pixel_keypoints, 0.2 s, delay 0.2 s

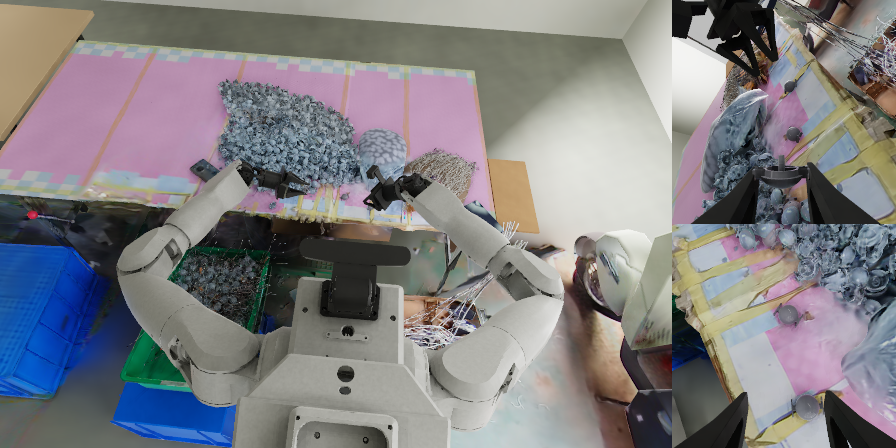R 117 -93 1409, -60 8 79, 57 -66 50, 50. L -106 -121 1381, 93 21 32, -31 89 33, 31. Camera 1214, 2 -54 -84

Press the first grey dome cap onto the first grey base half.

R558447521531473520541452523 L431452497467452480466444489
